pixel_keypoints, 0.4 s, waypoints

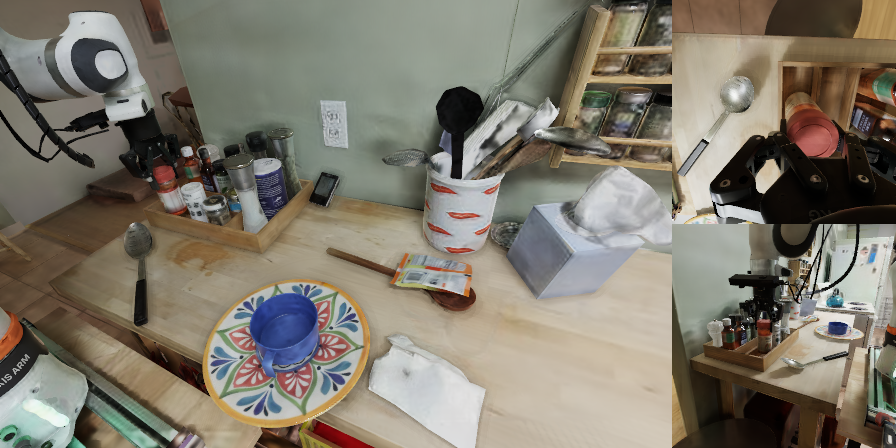R -418 -106 801, 9 81 58, 41 -56 72, 55. Camera 469, -8 -81 -58

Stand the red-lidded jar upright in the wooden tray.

R314377521327451536339441500
